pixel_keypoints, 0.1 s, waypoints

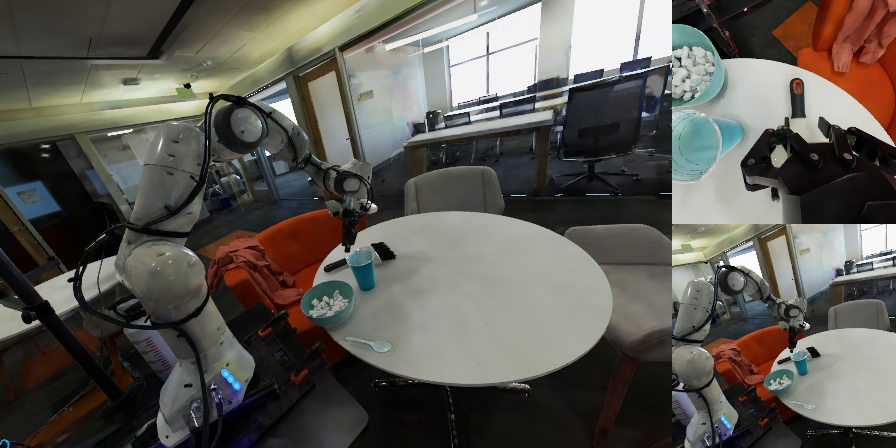R 39 95 994, -18 93 31, -17 -34 92, 56. Camera 550, -25 -89 -37

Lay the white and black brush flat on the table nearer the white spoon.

R514499508511548502507534512
